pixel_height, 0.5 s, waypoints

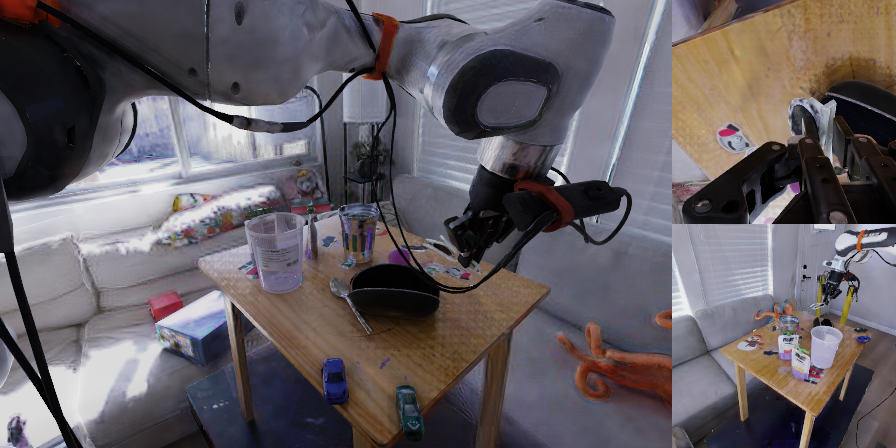R 210 268 489, -8 95 29, -93 4 -36, 17. Camera 400, -1 39 92, 100 2 0

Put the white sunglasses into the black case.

R444246145485451483483
